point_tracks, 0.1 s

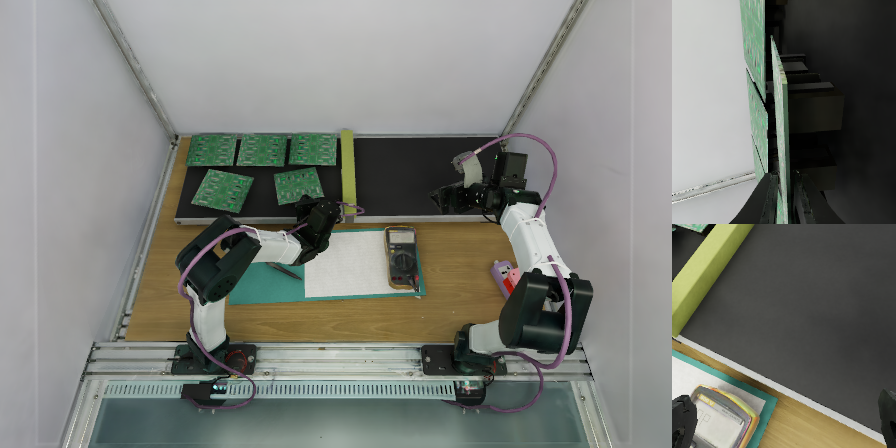R 283 -85 924, -43 -20 88, 88 -32 35, 89. L -86 -68 1024, -21 -62 76, 6 76 64, 7. Camera 950, 0 -51 -86
0: (483.8, 196.9, 0.818)
1: (430.0, 196.8, 0.905)
2: (462.9, 184.4, 0.943)
10: (312.3, 226.4, 0.933)
11: (306.2, 203.6, 1.032)
12: (305.1, 196.0, 1.015)

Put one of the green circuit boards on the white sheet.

0: (483.8, 196.9, 0.818)
1: (430.1, 196.8, 0.905)
2: (462.9, 184.4, 0.943)
10: (312.1, 226.6, 0.932)
11: (305.8, 202.8, 1.030)
12: (305.0, 197.1, 1.017)
